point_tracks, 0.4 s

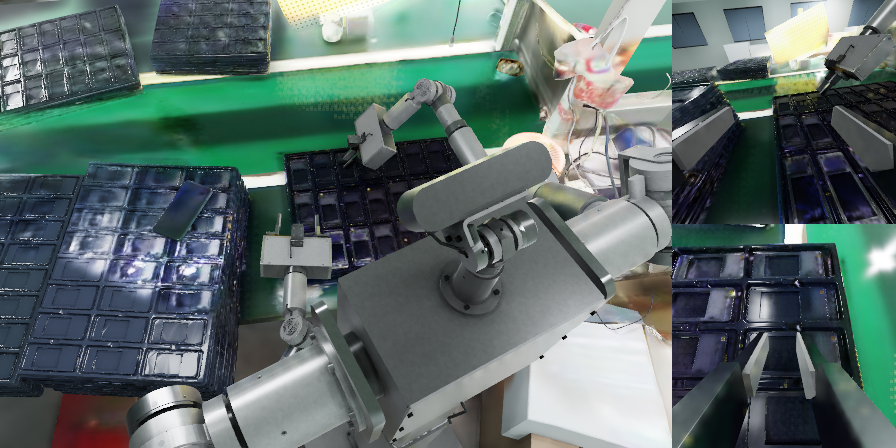R 32 -175 1420, -60 48 64, -14 -85 51, 22. L -89 -9 1204, -2 -71 70, 100 4 7, 80. Camera 1211, 0 -51 -86
0: (375.8, 135.2, 1.343)
1: (348.7, 167.0, 1.409)
2: (346.5, 154.9, 1.431)
10: (296.5, 258.9, 1.120)
11: (319.4, 220.9, 1.207)
12: (276.7, 219.1, 1.200)

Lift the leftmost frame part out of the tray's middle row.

10: (300.6, 262.2, 1.122)
11: (323.7, 225.1, 1.211)
12: (281.2, 223.0, 1.205)
